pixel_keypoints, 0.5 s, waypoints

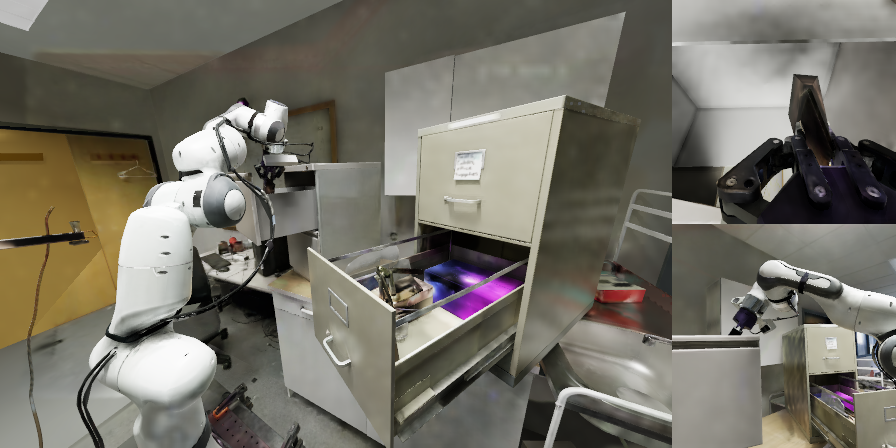R -314 -191 993, -30 72 63, -82 15 -56, 21. Camera 639, -5 -97 -24

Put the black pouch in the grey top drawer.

R434432549436468519433469531
